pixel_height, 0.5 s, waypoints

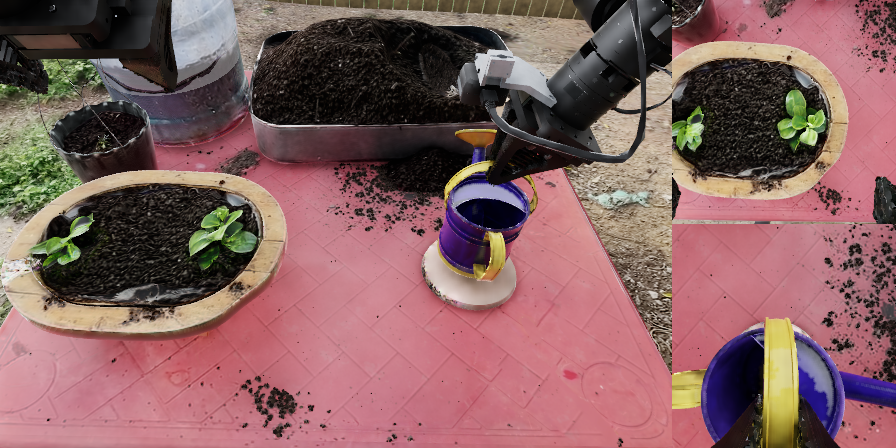R 170 305 366, -46 89 6, 11 -1 99, 16. L -167 149 288, 2 87 48, 100 -1 -2, 94. Camera 470, -1 73 69, 100 1 0

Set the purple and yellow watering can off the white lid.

R512167170498511500484 L109092310499502500500
